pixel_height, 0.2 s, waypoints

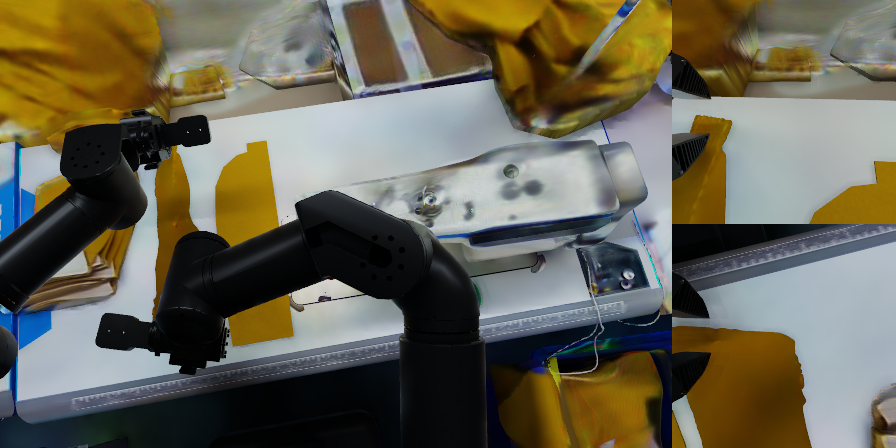R -243 914 60, -21 98 2, 10 0 100, 28. L -342 908 451, -7 88 47, 15 47 -87, 29. Camera 955, 0 96 29, 100 0 0

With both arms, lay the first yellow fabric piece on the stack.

R195343040500500500499 L162138045500500500499
